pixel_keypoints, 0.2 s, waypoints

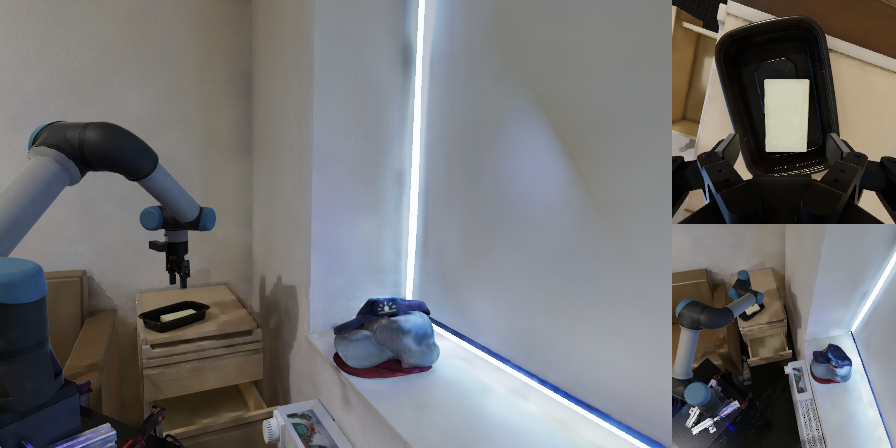R -550 211 1524, -1 99 13, -69 -10 71, 78. Camera 548, 2 -99 -13

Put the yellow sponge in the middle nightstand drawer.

R342541501350596498336587503
